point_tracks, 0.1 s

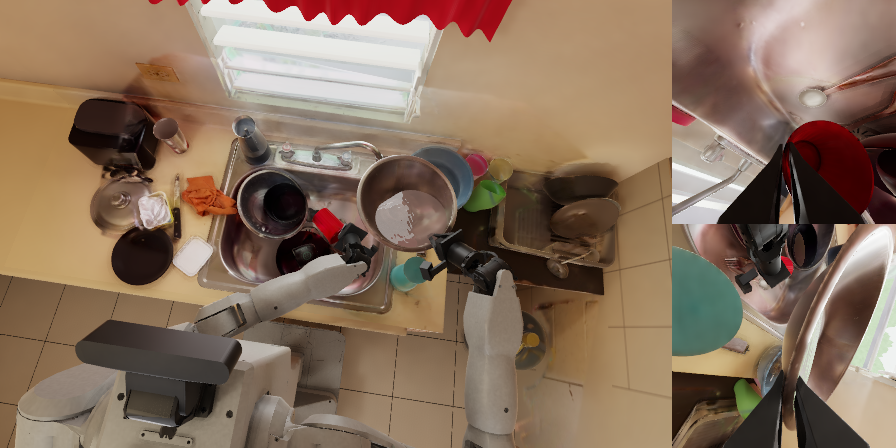R 262 38 964, -42 -36 83, -36 -78 -52, 9. L 38 10 1240, -13 -49 86, -57 75 34, 8. Camera 1304, 0 -28 -96
0: (464.7, 257.4, 0.864)
1: (433.8, 242.0, 0.971)
2: (431.5, 233.8, 0.956)
10: (352.5, 245.5, 1.137)
11: (344.5, 229.9, 1.245)
12: (349.1, 224.0, 1.236)

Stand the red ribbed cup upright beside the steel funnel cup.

0: (464.6, 257.5, 0.864)
1: (433.5, 240.7, 0.969)
2: (431.9, 235.1, 0.958)
10: (354.2, 241.9, 1.099)
11: (346.7, 224.6, 1.205)
12: (350.2, 220.3, 1.198)
